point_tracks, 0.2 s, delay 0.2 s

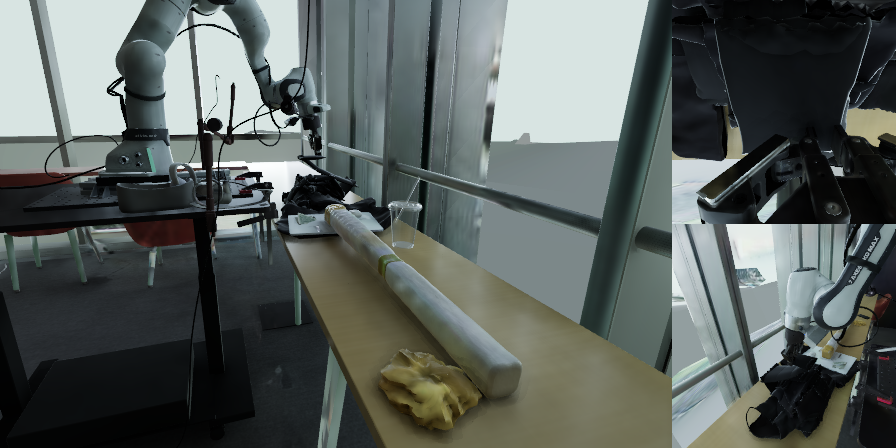R -74 -285 1530, 19 93 33, -27 -27 93, 18. Camera 372, 0 -96 -28
0: (312.3, 127.2, 1.491)
1: (319.4, 156.6, 1.513)
2: (317.4, 155.7, 1.547)

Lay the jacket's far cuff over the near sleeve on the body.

0: (310.9, 133.1, 1.494)
1: (317.2, 162.2, 1.524)
2: (316.1, 161.7, 1.543)
